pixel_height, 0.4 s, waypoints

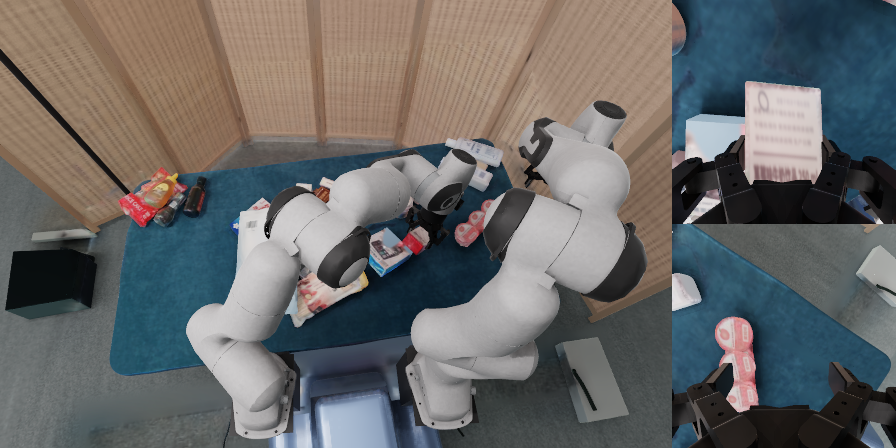R 584 931 622, 0 100 0, 64 0 -77, 85. L 245 1063 548, -20 96 -21, 72 0 -69, 59. Camera 1162, -1 87 49, 100 2 0

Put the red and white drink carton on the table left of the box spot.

R541194231500500500499 L420255097509546468460
